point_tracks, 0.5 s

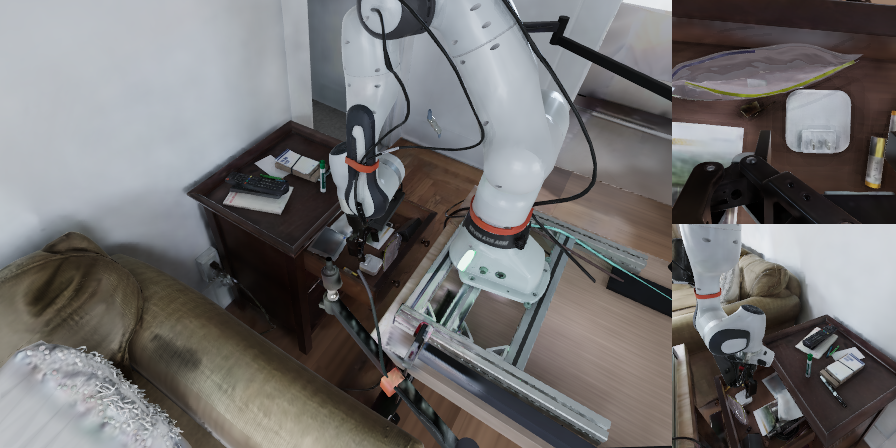R 97 78 1145, 24 76 60, -51 63 -59, 83. Camera 1090, 0 -69 -73
0: (361.0, 219.1, 1.072)
1: (377.3, 239.3, 1.175)
2: (360.8, 262.9, 1.114)

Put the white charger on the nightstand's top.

0: (363.0, 229.8, 1.098)
1: (377.9, 248.8, 1.201)
2: (361.8, 272.1, 1.141)
